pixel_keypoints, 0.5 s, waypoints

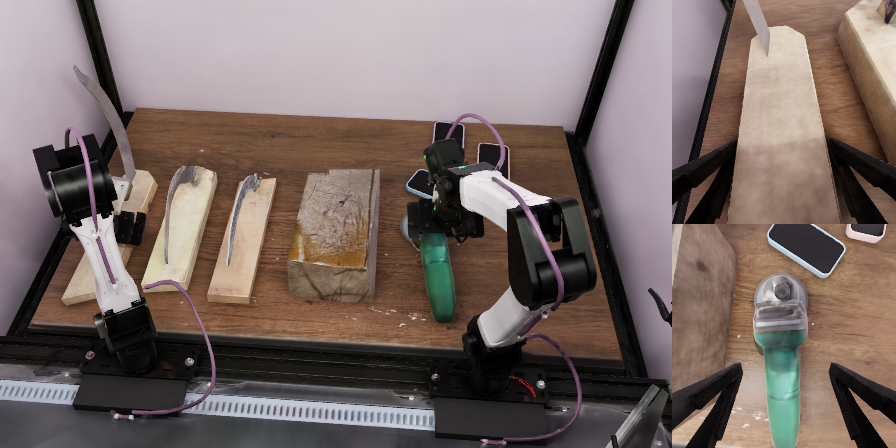R 201 11 1320, -1 31 95, 100 -1 1, 87. L -460 -1 1463, 2 -1 100, 99 16 -2, 87. Camera 1045, 0 -71 -70

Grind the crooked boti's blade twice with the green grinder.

R613478500574509500632508500 L263499503313502499262496505
